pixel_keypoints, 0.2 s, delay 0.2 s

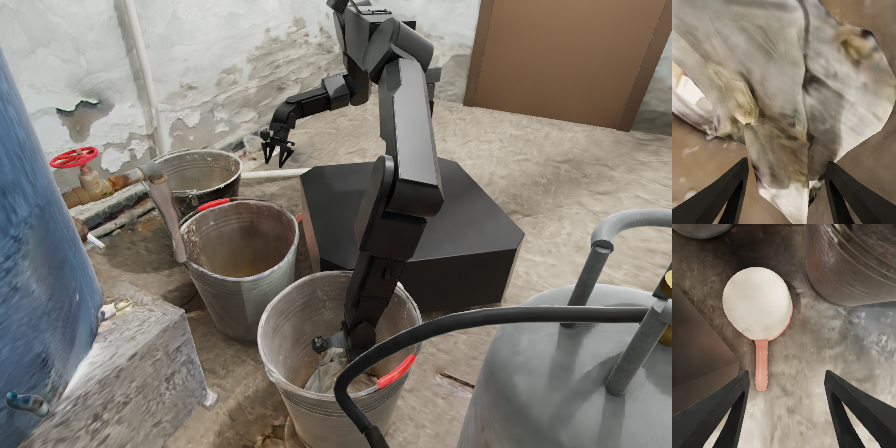R -228 -226 1547, -25 96 15, -86 -29 41, 59. L 54 318 987, 3 75 66, -19 -65 74, 57. Base. Camera 956, 0 -83 -56

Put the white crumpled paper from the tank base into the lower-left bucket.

R446361500448413499429405502 L524679529521702523528740529 B500500500
